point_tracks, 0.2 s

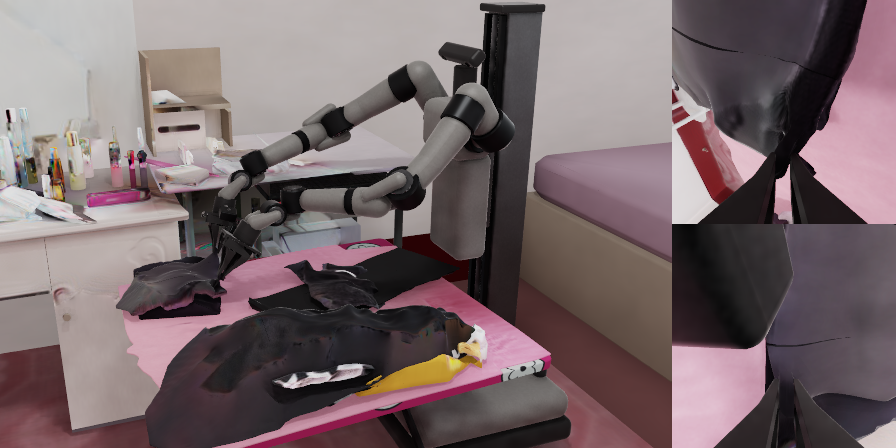R -314 65 1975, -17 98 -8, -94 -18 -29, 9. L -275 117 1820, -53 85 -2, 78 49 39, 9. Camera 825, 0 -94 -34
0: (224.6, 204.0, 1.984)
1: (221.8, 249.7, 1.979)
2: (211.0, 247.8, 1.971)
10: (248.8, 230.5, 1.822)
11: (227.3, 275.3, 1.826)
12: (217.4, 269.7, 1.815)

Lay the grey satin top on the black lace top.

0: (225.2, 182.7, 1.961)
1: (219.5, 228.4, 1.953)
2: (211.9, 226.8, 1.947)
10: (249.8, 209.4, 1.799)
11: (225.2, 253.3, 1.798)
12: (218.4, 249.1, 1.791)
